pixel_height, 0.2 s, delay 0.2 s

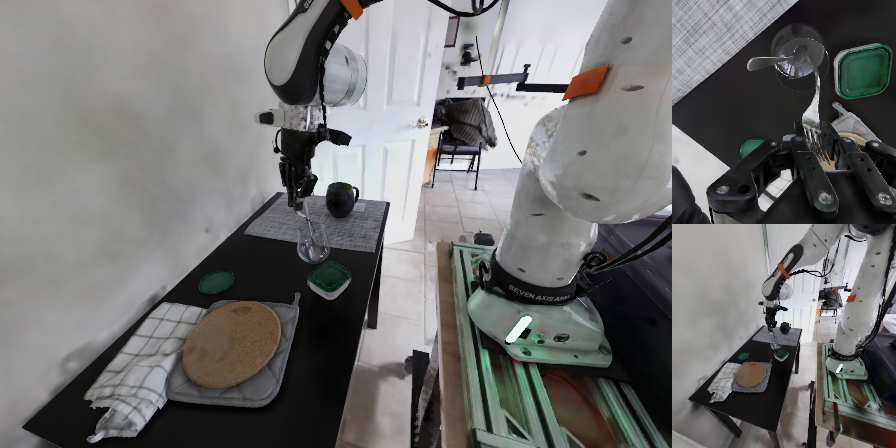R -109 283 536, -16 98 -12, 61 0 -80, 20. Camera 479, -2 54 84, 100 4 0

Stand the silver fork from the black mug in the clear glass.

R295214168498499501480
